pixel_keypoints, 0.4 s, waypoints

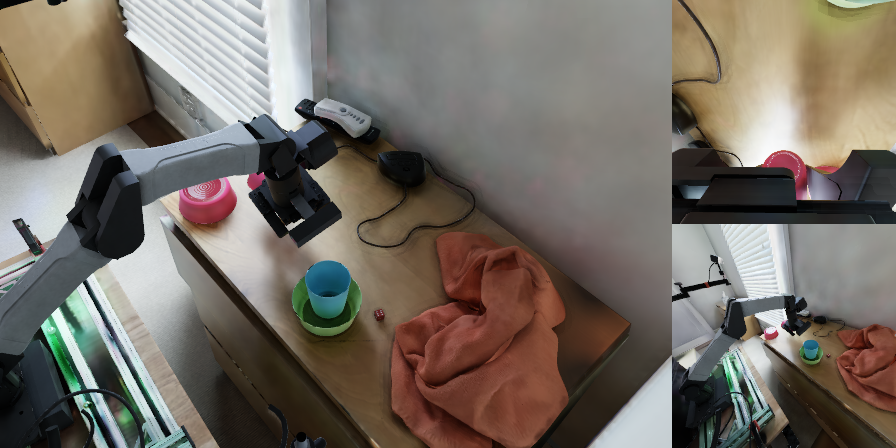R -104 -53 1104, 5 37 93, -81 56 -18, 60. Camera 881, 0 -64 -76

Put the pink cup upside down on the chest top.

R434408490453444488436461494
